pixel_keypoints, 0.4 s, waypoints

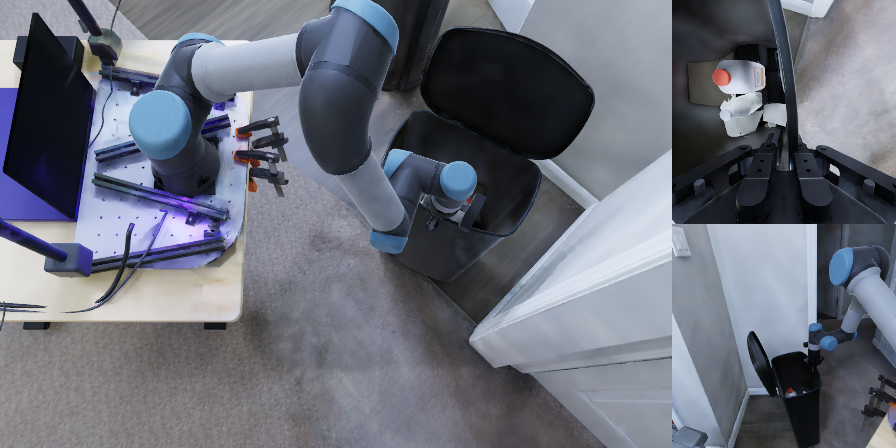R 259 -22 1433, 1 24 97, -49 85 -21, 7. Camera 1929, 1 -29 -96

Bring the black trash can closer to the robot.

R615449474609467476605476477
